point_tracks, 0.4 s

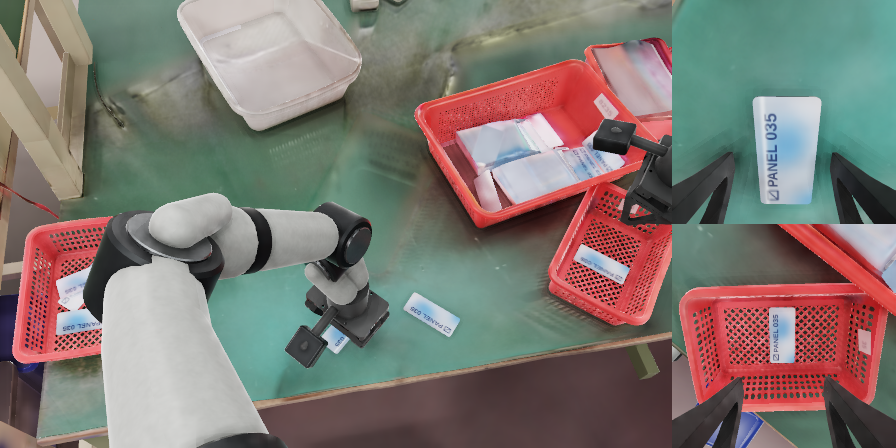R 421 -26 823, -12 44 89, 55 -72 43, 51. L 16 153 887, 0 53 85, -78 -53 33, 60. Camera 850, 0 -52 -85
0: (691.9, 159.2, 0.716)
1: (627.1, 223.3, 0.807)
2: (643.5, 187.9, 0.838)
10: (347.7, 290.3, 0.786)
11: (326.1, 309.5, 0.901)
12: (367.2, 340.5, 0.874)

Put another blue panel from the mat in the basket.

0: (691.9, 159.1, 0.716)
1: (627.0, 223.3, 0.807)
2: (643.5, 187.8, 0.838)
10: (347.6, 291.1, 0.784)
11: (325.9, 309.7, 0.900)
12: (367.0, 341.1, 0.873)
